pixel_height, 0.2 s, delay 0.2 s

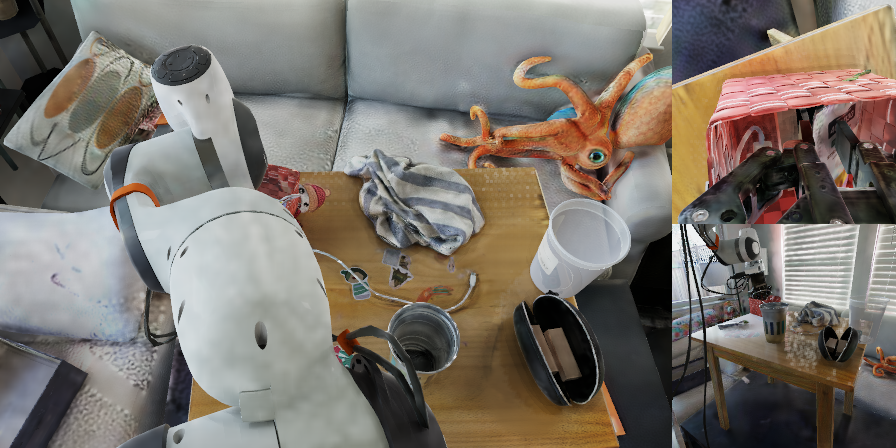R -150 749 530, 5 99 16, 29 -17 94, 23. Camera 800, 1 84 54, 100 -1 0

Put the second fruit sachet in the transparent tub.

R244202050500500500477
